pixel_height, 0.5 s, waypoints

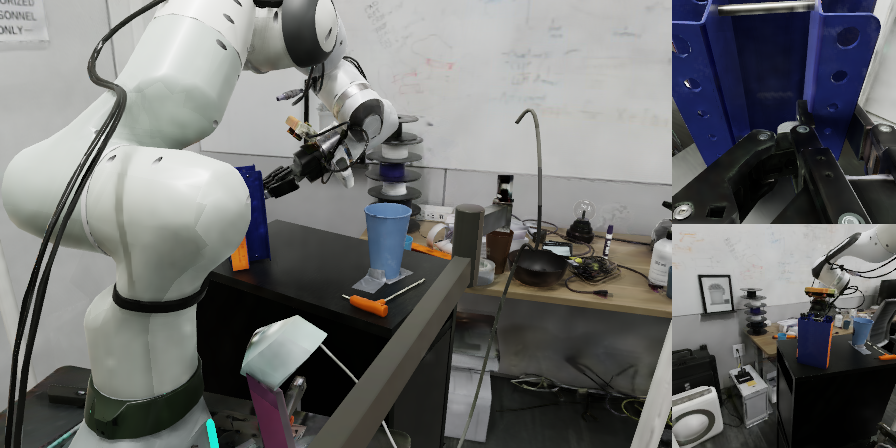R -169 330 1088, -84 46 -29, -30 4 95, 27. Camera 455, 0 34 94, 100 0 0

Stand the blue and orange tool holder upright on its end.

R257197120502501505474
